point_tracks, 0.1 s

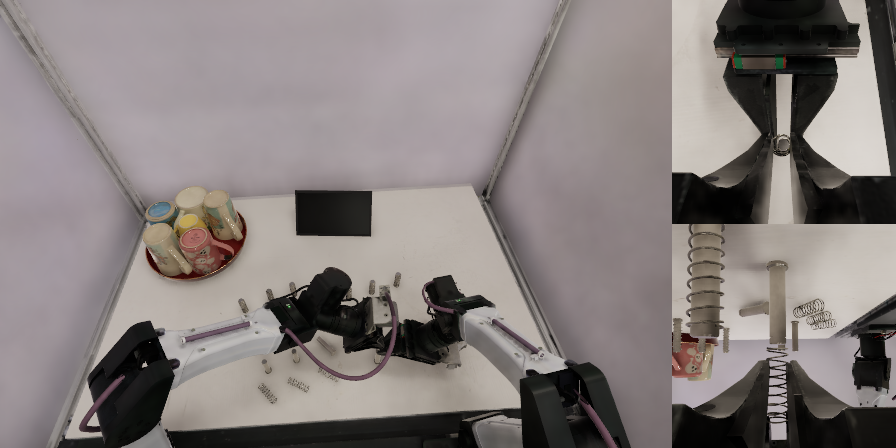R 110 279 793, -55 54 64, -3 75 -66, 14. L 95 248 758, 87 34 36, -2 76 -65, 15. Camera 859, -3 -66 -75
0: (423.1, 330.0, 0.716)
1: (384.6, 341.3, 0.804)
2: (385.5, 356.3, 0.781)
10: (331.8, 326.8, 0.715)
11: (381.1, 348.0, 0.747)
12: (380.2, 332.3, 0.770)

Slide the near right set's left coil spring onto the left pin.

0: (422.8, 330.6, 0.720)
1: (384.4, 344.6, 0.803)
2: (385.0, 353.4, 0.789)
10: (331.6, 327.3, 0.718)
11: (380.4, 348.3, 0.751)
12: (379.5, 333.4, 0.773)
